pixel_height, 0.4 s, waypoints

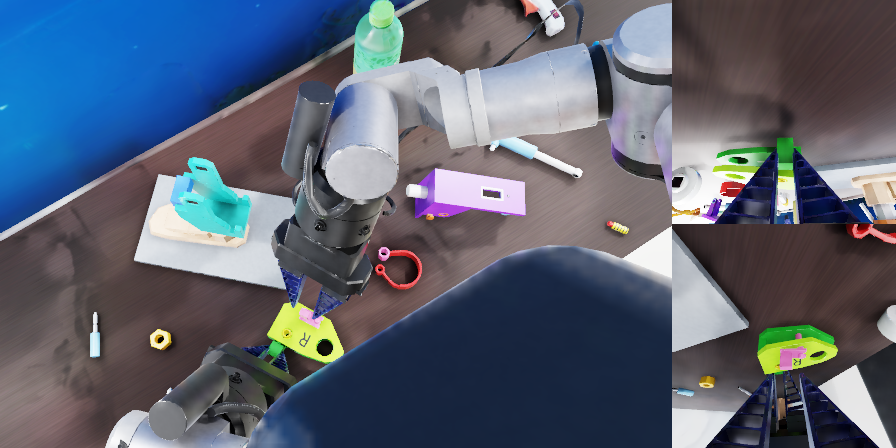R -37 809 138, -21 90 -38, 86 -2 -50, 29. L -83 858 82, 19 91 38, -90 0 45, 16. Camera 878, 0 96 29, 100 0 0

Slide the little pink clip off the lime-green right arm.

R305313055500500500499 L273355020500500500484
